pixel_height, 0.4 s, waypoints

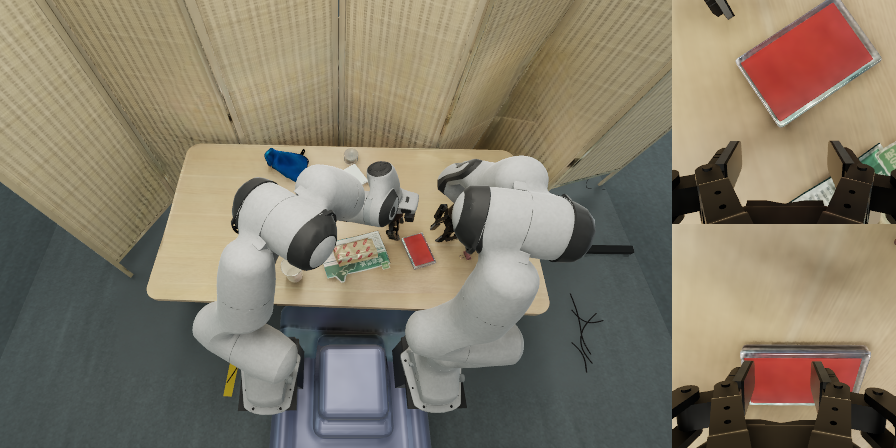R 341 1101 548, -39 91 -11, 28 0 -96, 40. L 203 1090 558, 29 95 -9, -29 0 -96, 60. Camera 1173, -1 88 47, 100 1 0

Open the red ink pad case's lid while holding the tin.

R437234054500500500501 L400233061500500500501
